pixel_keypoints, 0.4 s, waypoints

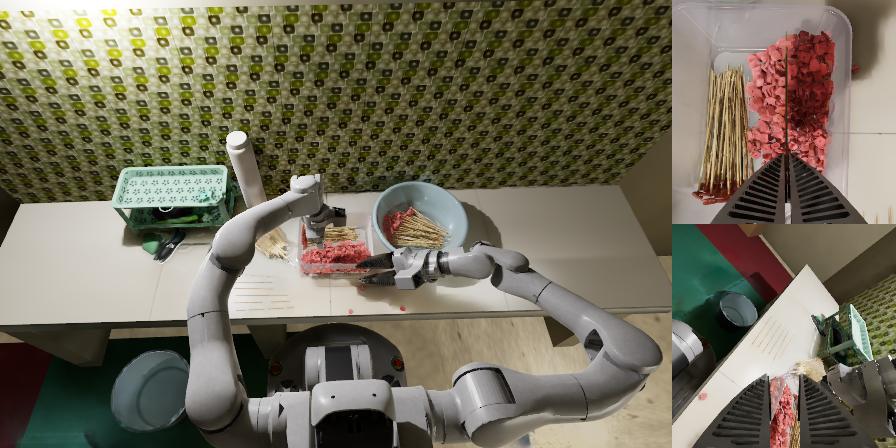R 74 138 1140, -81 15 57, -33 -92 -21, 33. L -47 78 1370, 8 53 84, 5 84 -54, 2. Camera 1293, 1 -54 -84

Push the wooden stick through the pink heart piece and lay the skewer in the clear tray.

R563566500529586501523558499 L483512518487540519486536515
